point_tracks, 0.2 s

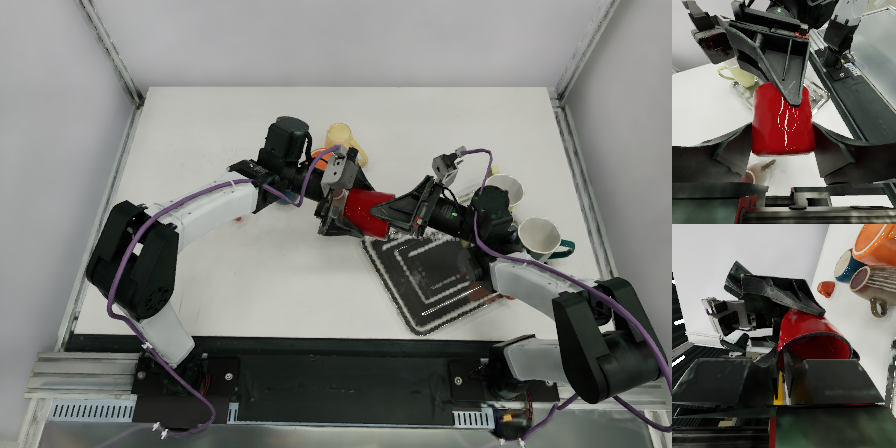R 77 -27 842, -90 -38 22, 10 31 95, 8. L 54 -24 880, 94 34 10, -28 88 -38, 86. Camera 940, -2 -49 -87
0: (441.8, 235.1, 0.816)
1: (378.8, 206.7, 0.829)
2: (378.9, 211.9, 0.855)
10: (304.8, 189.6, 0.869)
11: (357.5, 236.6, 0.860)
12: (371.8, 187.3, 0.901)

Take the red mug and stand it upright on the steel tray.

0: (442.6, 232.9, 0.812)
1: (379.7, 204.4, 0.829)
2: (379.7, 208.2, 0.848)
10: (304.7, 189.5, 0.869)
11: (357.2, 237.5, 0.859)
12: (371.9, 186.2, 0.902)
